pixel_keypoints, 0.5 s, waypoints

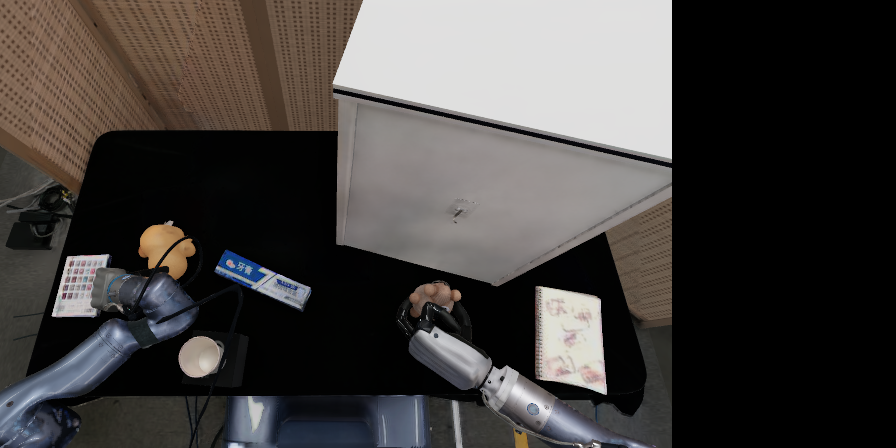R 163 128 594, 15 -42 90, -98 -18 9, 60, tips -10 92 124, -20 140 143, -21 85 84, -35 80 71, -51 87 61. L -414 109 793, 27 -11 96, -95 12 29, 95, tips -18 81 135, -13 161 136, 6 84 83, 22 84 71, 39 90 64. Camera 886, 1 -38 -93

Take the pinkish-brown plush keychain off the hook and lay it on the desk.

R610715689602688680584687669t500500500i500500500 L263597500291577500333571500
